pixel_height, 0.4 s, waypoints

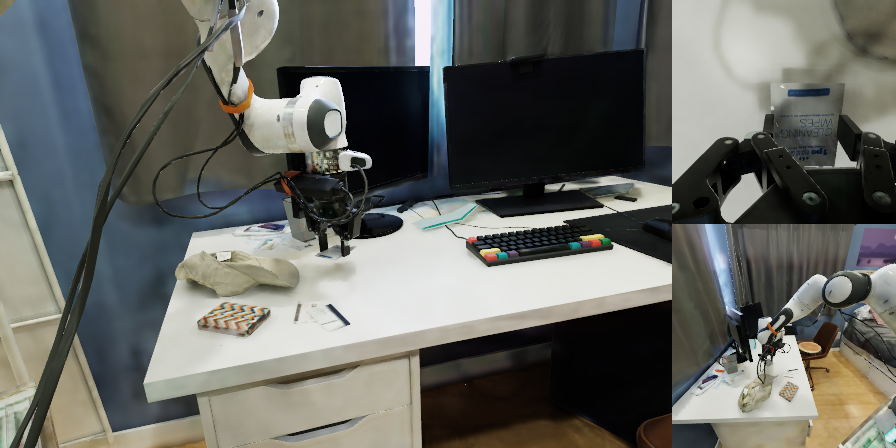R -28 318 870, 0 100 0, -78 0 63, 56. Camera 371, -2 29 96, 100 8 0

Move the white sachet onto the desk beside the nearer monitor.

R343238067511455494461
